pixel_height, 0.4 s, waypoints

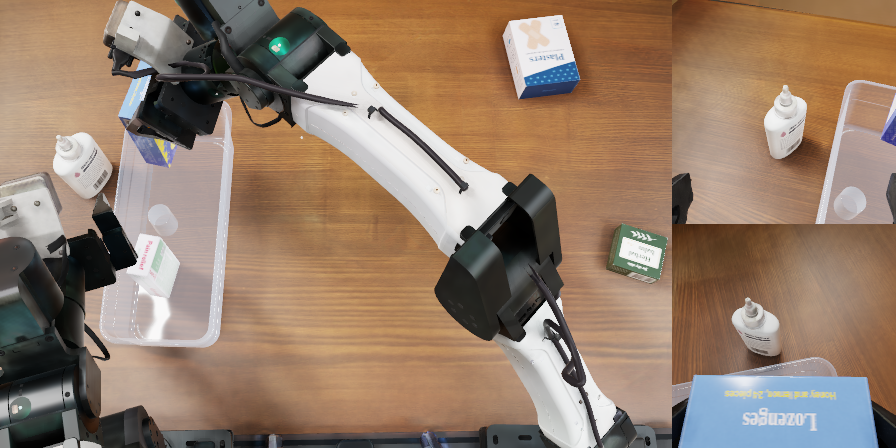R -193 685 372, -73 67 14, 23 6 97, 79. L -284 701 236, -25 49 83, 96 0 29, 95. Camera 904, 1 95 31, 100 -1 0

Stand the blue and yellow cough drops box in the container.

R140097215507490504496 L057218203500500500501
